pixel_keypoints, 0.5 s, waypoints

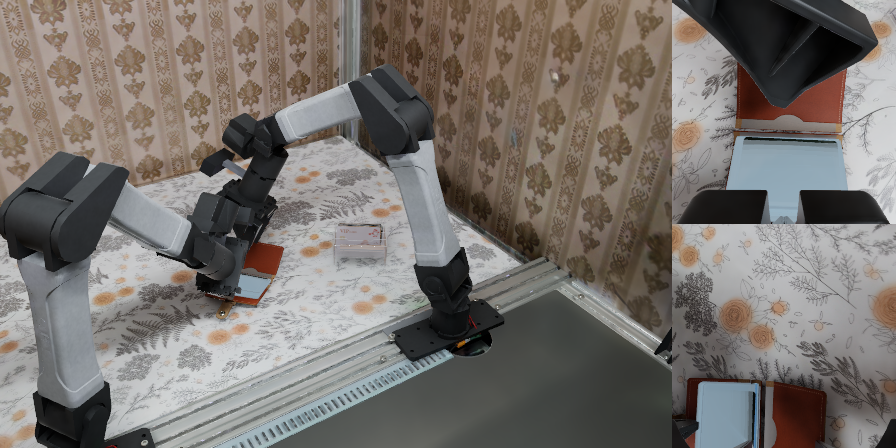R -164 36 1229, -47 78 42, 25 -34 91, 50. L -193 133 1159, 16 25 95, 97 14 -20, 0. Camera 762, 0 -84 -55

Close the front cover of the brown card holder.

R440448481406532477419517475 L373595500401614499391610499
